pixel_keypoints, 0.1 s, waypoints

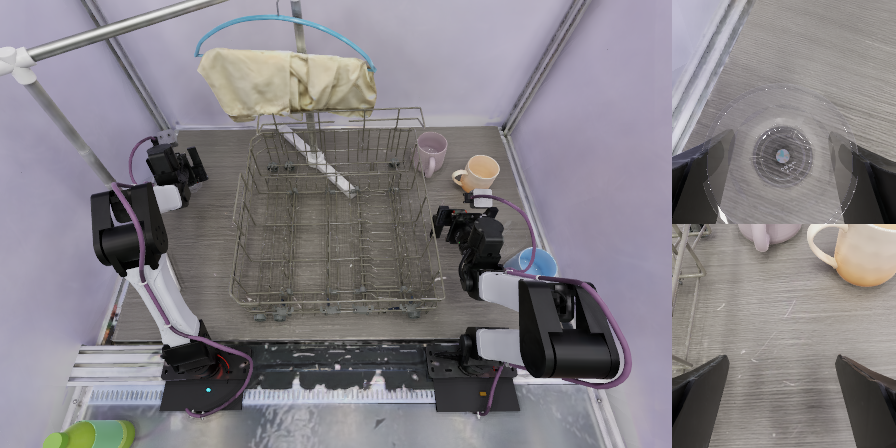R 310 -17 900, 0 -68 73, 100 2 2, 89. L -455 -156 1021, -30 -50 81, 94 -30 16, 80. Camera 856, -1 -50 -87

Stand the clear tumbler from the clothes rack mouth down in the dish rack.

R641487409600433390642427407 L343434442359406446339417459
